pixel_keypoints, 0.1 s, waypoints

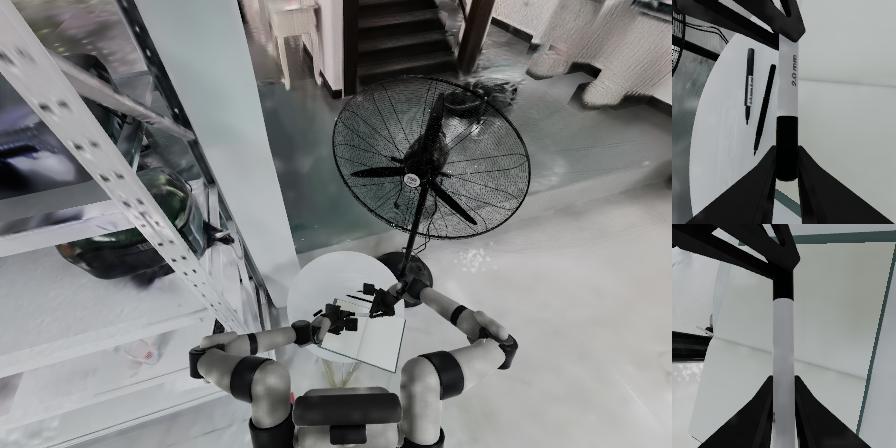R 139 347 1129, -57 70 43, 8 -48 87, 14. L 42 348 1134, 63 4 78, -2 100 -3, 15. Camera 1182, -3 -64 -77

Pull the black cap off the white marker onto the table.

R561607499541638504541632493 L486644499506638500506630499
